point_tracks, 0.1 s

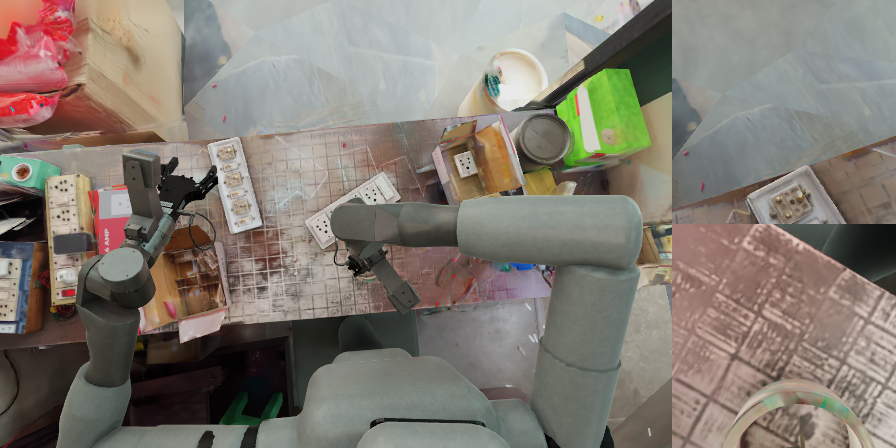R 77 96 858, 16 34 93, -82 57 -7, 4. L -279 -110 743, 17 -74 66, 98 21 -1, 70. Camera 927, 1 -10 -100
0: (365.6, 252.1, 0.746)
1: (374.3, 263.4, 0.859)
2: (365.8, 269.4, 0.857)
10: (165.0, 211.6, 0.665)
11: (215.9, 172.7, 0.743)
12: (171.0, 162.8, 0.744)

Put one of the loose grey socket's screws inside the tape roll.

0: (365.6, 254.1, 0.757)
1: (373.6, 265.4, 0.869)
2: (366.5, 270.5, 0.868)
